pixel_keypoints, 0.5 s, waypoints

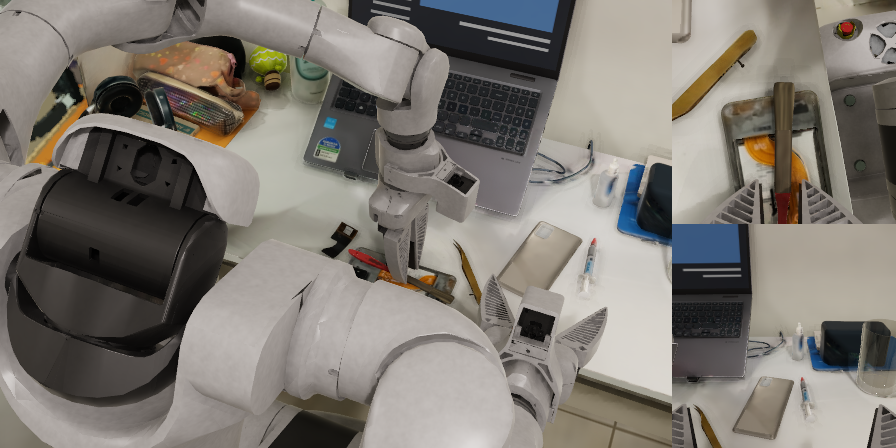R 244 89 1065, 34 -38 86, 93 27 -25, 119. L 100 62 1305, 4 72 70, -55 60 -58, 24. Camera 1009, 0 -70 -72

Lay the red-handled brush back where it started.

L571481503562588502578556504
